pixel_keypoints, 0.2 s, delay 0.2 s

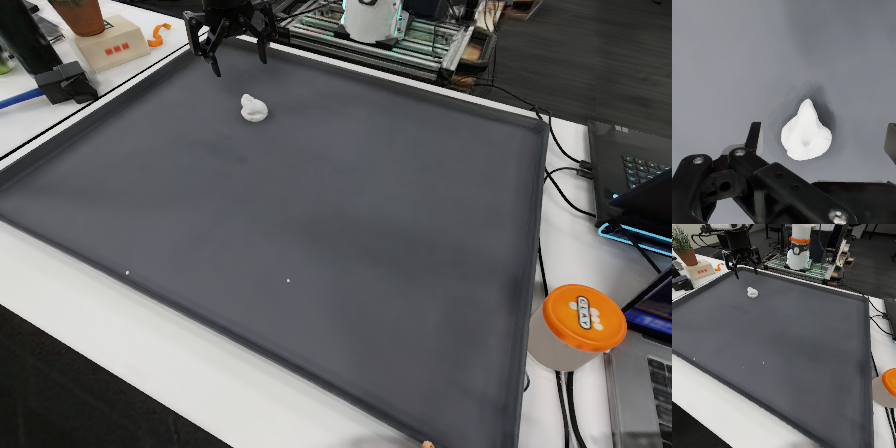R -179 -293 611, -3 58 81, 84 -42 34, 88. Camera 403, 3 -59 -80

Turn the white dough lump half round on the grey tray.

R388159495376280494431258495
